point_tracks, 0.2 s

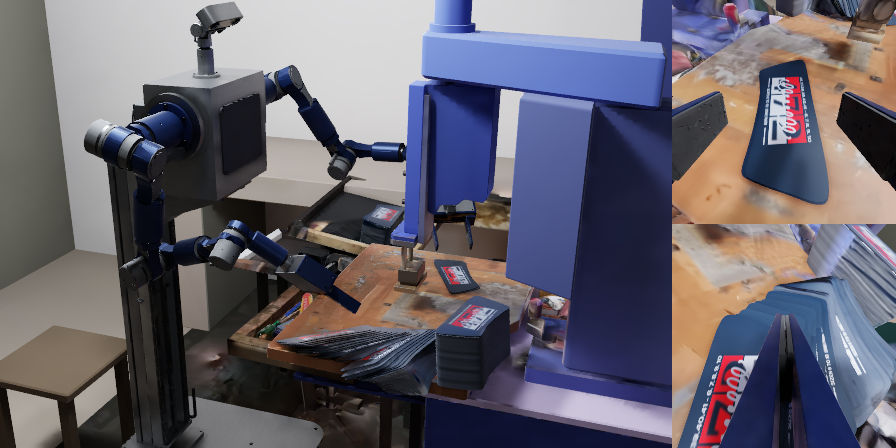R 37 180 1713, 80 55 26, 35 -6 -93, 0. L 319 53 2113, 7 78 -62, -100 4 -6, 85. Camera 846, 0 -94 -34
0: (309.0, 276.7, 1.682)
1: (351.1, 305.4, 1.722)
2: (354.5, 305.7, 1.704)
10: (446.7, 209.5, 2.188)
11: (434.3, 244.4, 2.110)
12: (472.7, 242.9, 2.117)

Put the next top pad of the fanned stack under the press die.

0: (289.5, 287.9, 1.670)
1: (328.7, 324.3, 1.698)
2: (331.4, 324.5, 1.679)
10: (446.5, 210.5, 2.186)
11: (433.6, 245.5, 2.109)
12: (472.2, 244.3, 2.116)
